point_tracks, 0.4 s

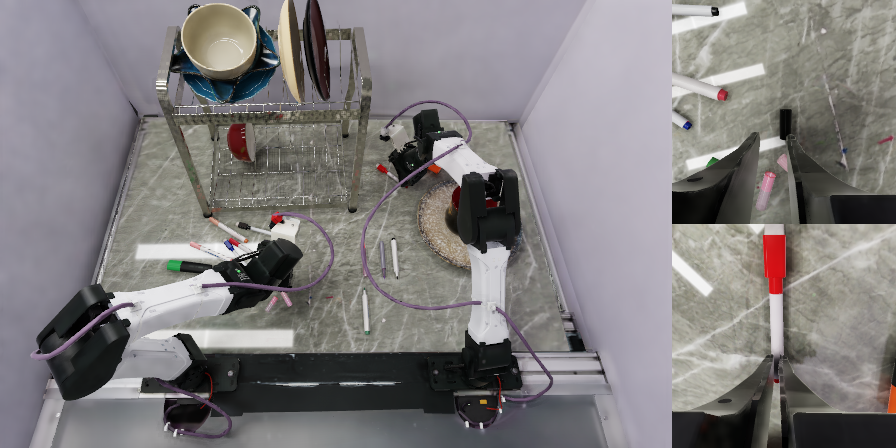R 182 -123 1160, -39 13 91, 68 -63 38, 8. L -125 107 965, 15 -23 96, 97 22 -10, 24. Camera 956, 2 -50 -87
0: (427.1, 169.2, 1.051)
1: (398.5, 182.9, 1.155)
2: (404.6, 177.0, 1.166)
10: (265.7, 289.9, 0.849)
11: (290.9, 272.5, 0.963)
12: (272.6, 268.1, 0.967)

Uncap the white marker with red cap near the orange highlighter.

0: (427.5, 168.2, 1.046)
1: (399.8, 181.8, 1.152)
2: (404.2, 177.6, 1.160)
10: (269.9, 286.9, 0.851)
11: (303.5, 269.2, 0.959)
12: (270.2, 263.9, 0.971)
